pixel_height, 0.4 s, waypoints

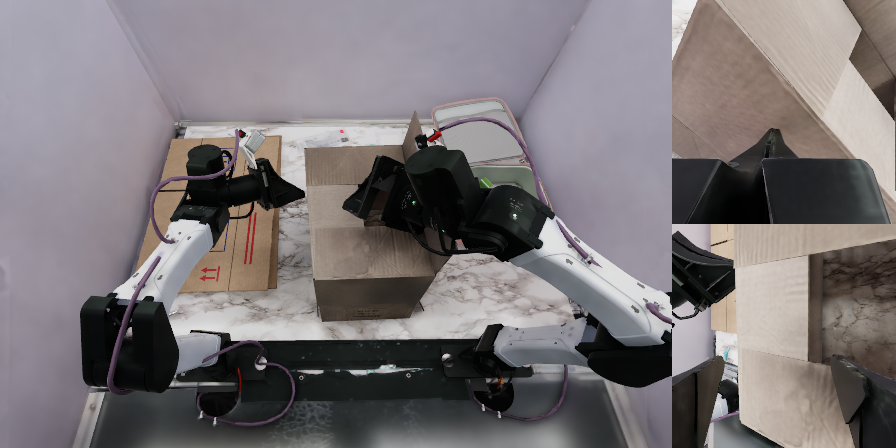R 63 529 337, -48 57 67, 81 58 9, 88. L -82 619 433, 88 19 44, 45 -64 -62, 0. Camera 854, 0 87 49, 100 0 0

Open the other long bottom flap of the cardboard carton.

R353198296499500499501 L300192236500500500500
